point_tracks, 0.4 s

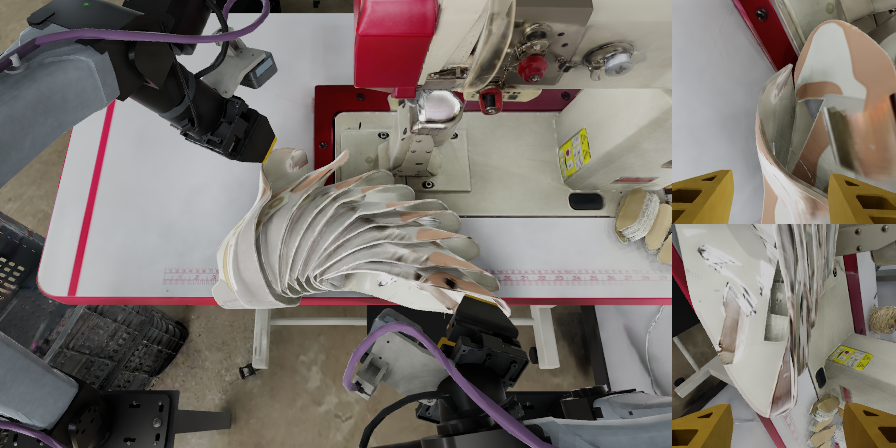R 126 108 505, 10 -46 88, 29 -84 -46, 46. L -108 -102 620, 46 26 85, 77 35 -53, 41. Camera 697, 0 -37 -93
0: (475.8, 422.1, 0.399)
1: (445.1, 350.5, 0.520)
2: (470.9, 303.7, 0.490)
10: (182.7, 99.0, 0.518)
11: (267.7, 150.5, 0.604)
12: (235.3, 137.7, 0.636)

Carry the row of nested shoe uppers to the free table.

0: (478.8, 420.7, 0.398)
1: (449.1, 349.1, 0.519)
2: (474.2, 302.6, 0.489)
10: (181.5, 97.7, 0.517)
11: (266.8, 148.9, 0.603)
12: (234.9, 136.3, 0.634)
